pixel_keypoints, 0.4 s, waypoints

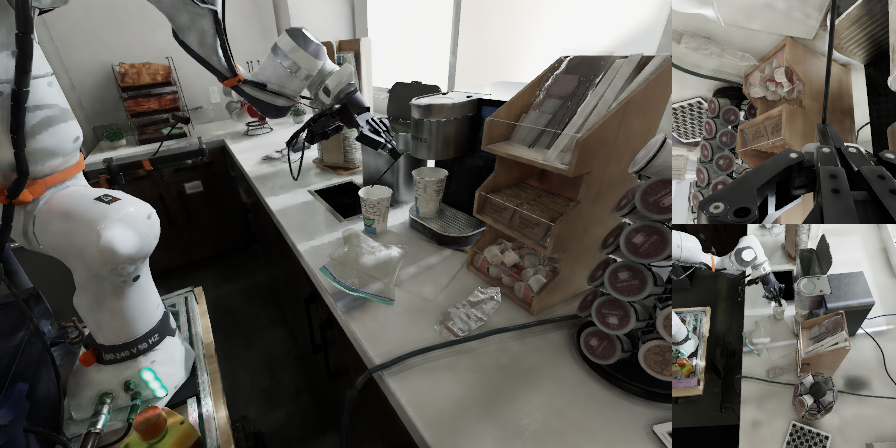R 132 -154 717, 69 72 -7, 52 -43 74, 2. Camera 464, -9 -87 -49

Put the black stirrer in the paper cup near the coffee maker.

R505352610545380573547378564
